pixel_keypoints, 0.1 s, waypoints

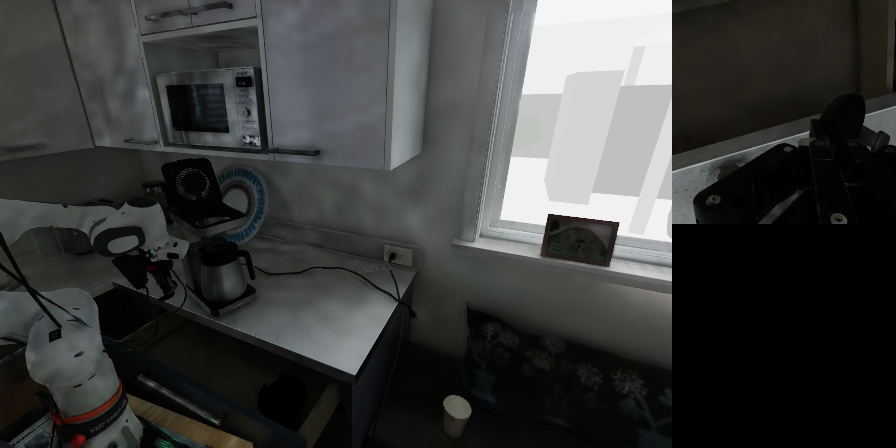R -541 226 1057, -8 83 55, -76 -41 51, 6. Camera 885, -2 -93 -37

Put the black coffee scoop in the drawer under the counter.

R345577451350626449347622444
